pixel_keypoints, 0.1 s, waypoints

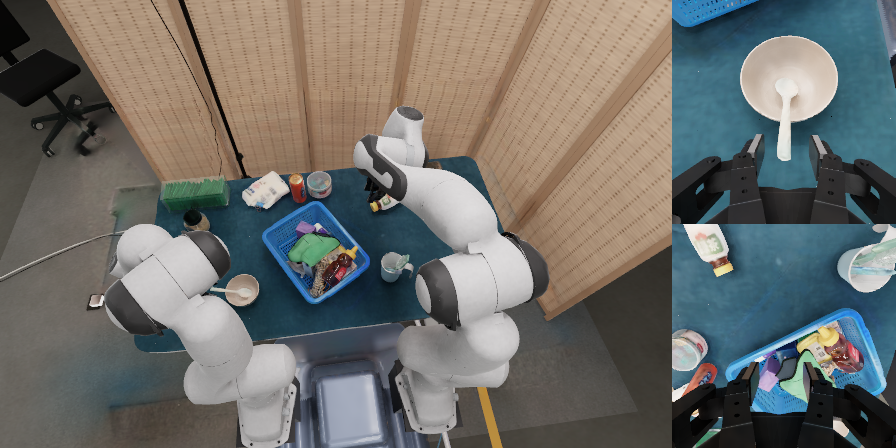R 108 -101 1159, -23 53 81, 12 85 -52, 40. L -424 222 1232, 56 37 74, 13 84 -52, 40. Camera 1248, -2 -53 -85

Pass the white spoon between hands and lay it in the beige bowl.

R546417500532440502535467498 L326570441359601441361572448
